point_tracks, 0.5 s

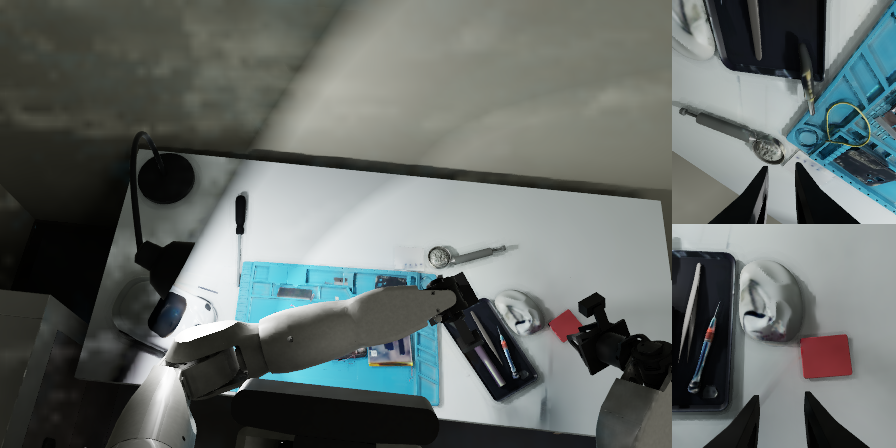R 480 222 1219, -26 -7 96, 88 -42 21, 27. L 231 152 1257, 21 11 97, -86 48 13, 16. Camera 1326, 2 -42 -91
0: (620.4, 352.0, 1.104)
1: (568.1, 341.4, 1.214)
2: (587.1, 330.4, 1.224)
10: (446.6, 299.1, 1.140)
11: (440.8, 302.6, 1.259)
12: (456.6, 294.3, 1.254)

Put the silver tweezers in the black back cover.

done
